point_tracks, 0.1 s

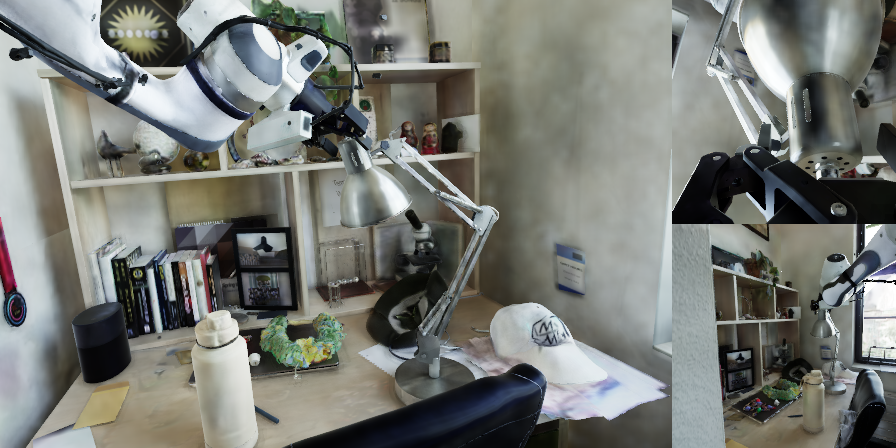R 30 -141 727, 63 44 64, -72 3 69, 80. Camera 523, -6 -98 -19
0: (308.5, 109.2, 0.650)
1: (372.5, 144.8, 0.692)
2: (332.7, 153.4, 0.762)

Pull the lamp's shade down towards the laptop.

0: (309.0, 110.5, 0.650)
1: (373.1, 145.8, 0.692)
2: (333.5, 154.5, 0.761)
